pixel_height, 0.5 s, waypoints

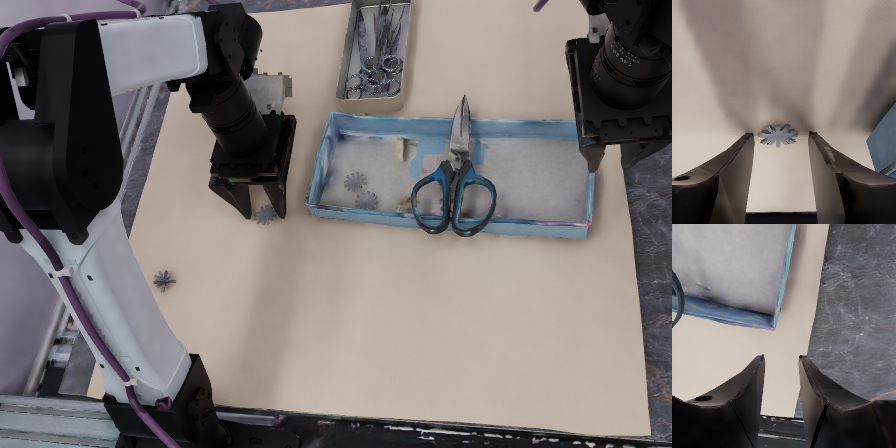R 128 578 394, -6 96 29, 100 7 -4, 28. L -258 688 459, 0 100 -2, 99 0 -15, 39. Camera 703, -20 84 51, 97 23 0

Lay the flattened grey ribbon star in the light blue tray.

R607154125500500500500 L259191047500501499488
